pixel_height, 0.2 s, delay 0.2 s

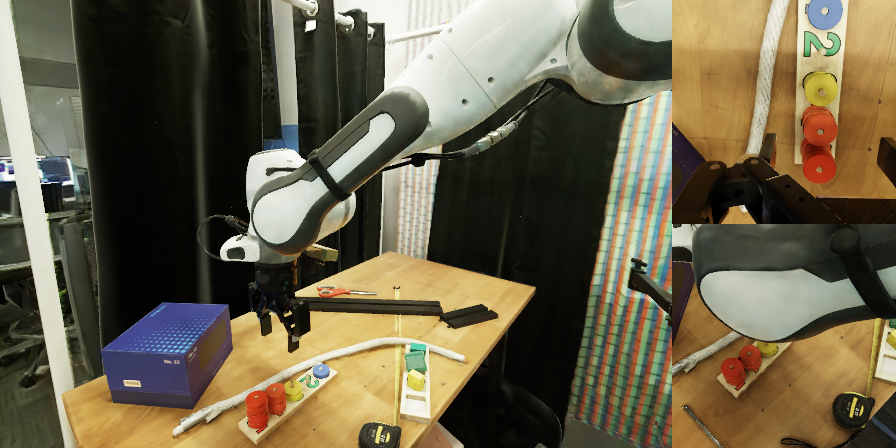R -110 356 537, 1 100 1, 75 0 -66, 70. Camera 495, 0 24 97, 100 2 0

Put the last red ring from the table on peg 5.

R283338148498498500499
